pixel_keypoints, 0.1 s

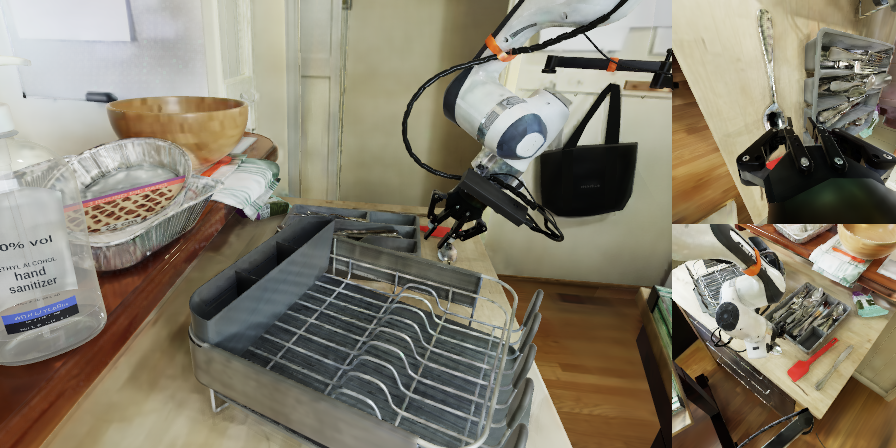R 213 31 906, -51 73 45, -83 -55 -5, 28. Camera 451, 3 -90 -43

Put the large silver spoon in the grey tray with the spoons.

R642450460619529461600514463
